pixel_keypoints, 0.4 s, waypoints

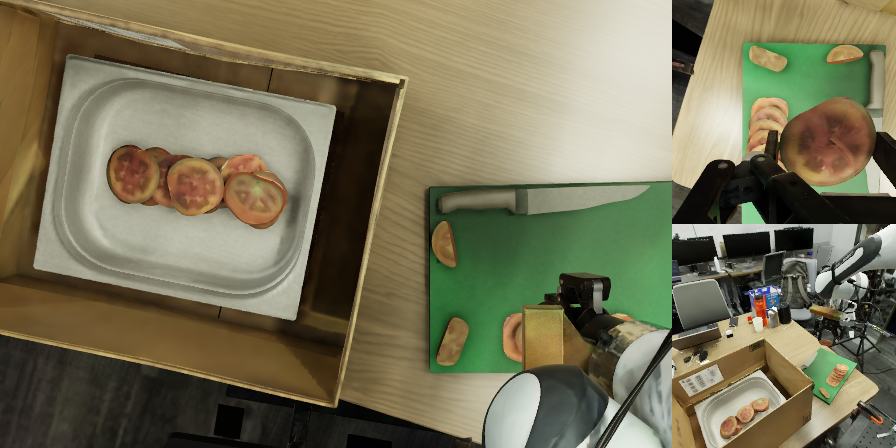R 228 113 1006, -19 -8 98, -2 -100 -8, 68. Camera 1256, -6 12 -99

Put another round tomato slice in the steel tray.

R560647435543678446550540443
